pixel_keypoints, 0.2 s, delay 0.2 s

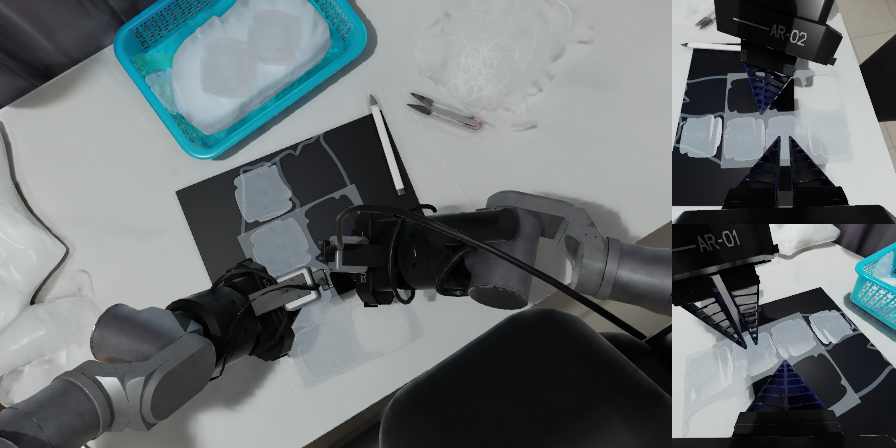R -18 44 1219, -78 8 62, -2 -100 9, 0. L -50 94 1202, 53 -15 84, 40 91 -9, 14. Camera 1243, 0 -9 -100

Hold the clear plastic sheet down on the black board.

R560543506486561506485539506 L406642503467629503456589503
